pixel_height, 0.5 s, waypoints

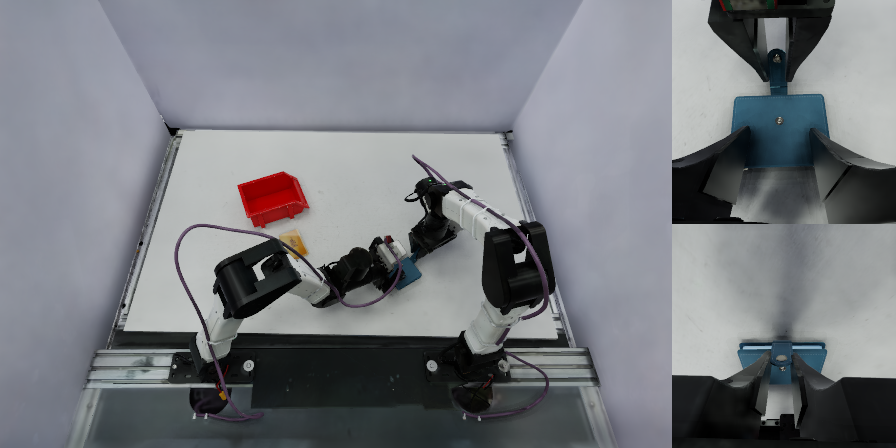R 223 904 452, 8 100 3, 49 -2 -87, 20. L 161 913 416, 83 31 46, 48 0 -88, 59. Camera 946, 0 86 51, 100 0 0

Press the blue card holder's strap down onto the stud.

R410258040496499509497 L394269020497499504501
